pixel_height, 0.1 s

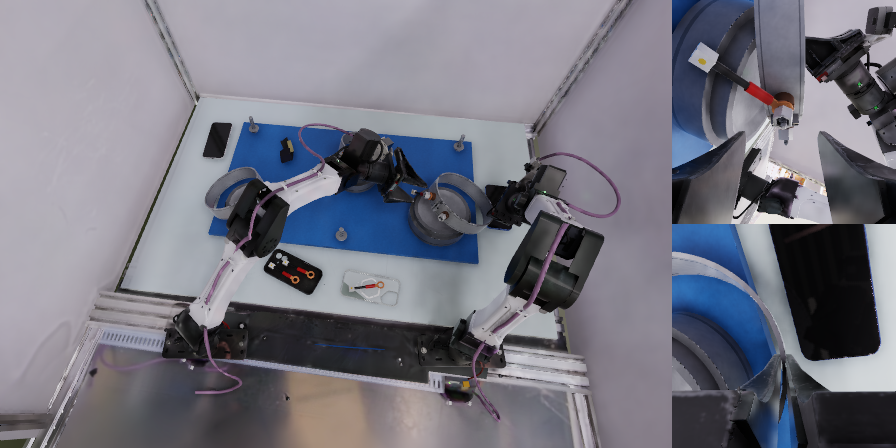R 419 880 498, -2 81 59, 87 30 -39, 5. L 197 810 528, 91 40 5, 39 -91 12, 59. Camera 937, -1 88 47, 100 1 0

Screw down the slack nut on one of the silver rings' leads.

R493213057500500500495 L420193123501500500499
